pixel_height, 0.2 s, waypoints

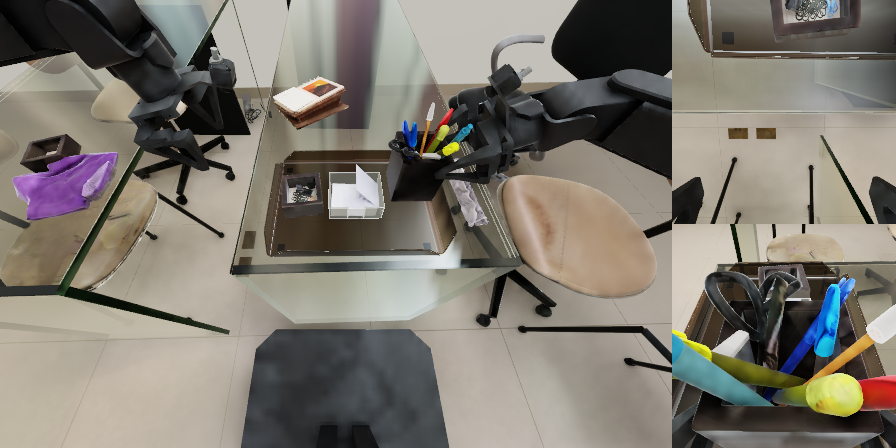R 172 276 295, -90 44 -2, -2 2 100, 78. L -213 257 307, 21 98 1, 2 0 -100, 99. Base. Camera 396, 0 86 50, 100 0 0

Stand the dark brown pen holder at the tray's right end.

R437161116500500500459 L209143139500500500501 B500500500
